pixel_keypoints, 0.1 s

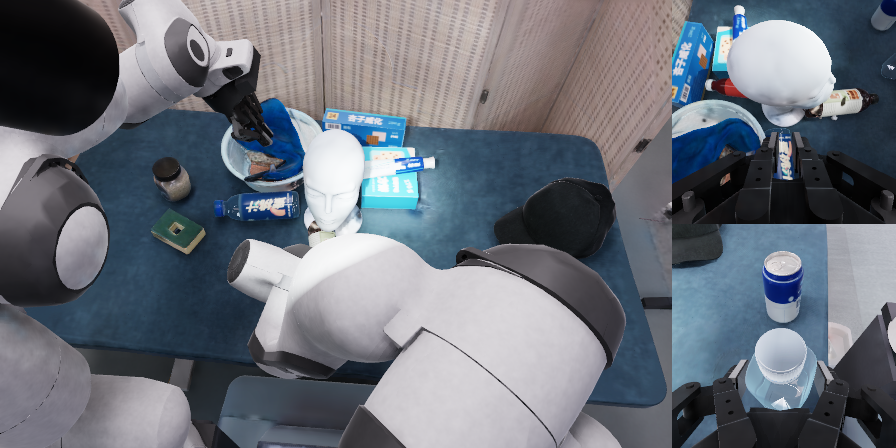R 81 182 916, 69 39 61, 1 84 -55, 59. L -142 -176 945, 45 48 75, -1 84 -54, 14. Camera 996, 0 -54 -84

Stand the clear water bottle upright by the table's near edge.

R500615499542607505545680492 L371325527410405512413363534
